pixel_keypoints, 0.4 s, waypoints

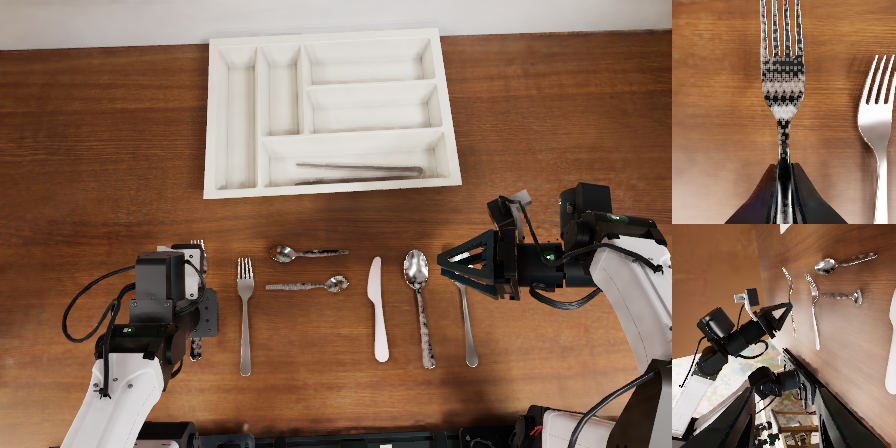R 151 56 747, -94 3 35, 33 42 84, 35. L -219 121 866, -1 -8 100, 100 -3 1, 9. Camera 898, 0 -37 -93

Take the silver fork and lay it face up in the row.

R719554492620547504630569507 L343656524369629521356630521
